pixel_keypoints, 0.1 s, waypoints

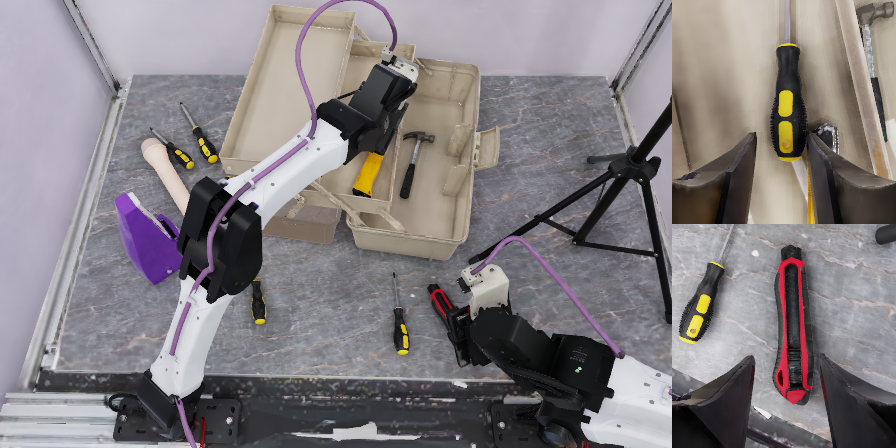R 212 169 917, -30 -29 91, 91 -36 19, 51. L 60 -171 1026, 16 -31 94, 90 44 -1, 35. Camera 962, -3 -50 -87

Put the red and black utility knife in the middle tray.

R671709500609666500649638501 L524369426547357432521340433
